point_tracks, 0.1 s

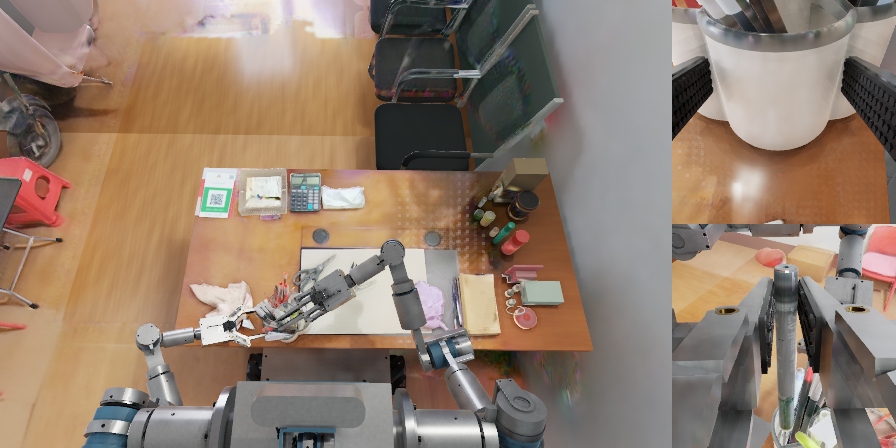R -146 270 1082, -83 54 16, -46 -81 35, 13. L -220 318 1298, 91 -8 41, 26 88 -40, 74. Camera 1365, 0 -41 -91
0: (318.5, 300.4, 1.063)
1: (285.1, 328.3, 1.076)
2: (280.1, 317.3, 1.088)
10: (231.8, 327.8, 1.249)
11: (271.7, 335.2, 1.279)
12: (266.3, 307.3, 1.317)

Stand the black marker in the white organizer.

0: (315.1, 302.3, 1.062)
1: (280.7, 327.9, 1.078)
2: (277.7, 321.3, 1.085)
10: (231.8, 327.8, 1.249)
11: (271.1, 332.4, 1.283)
12: (266.9, 309.9, 1.313)
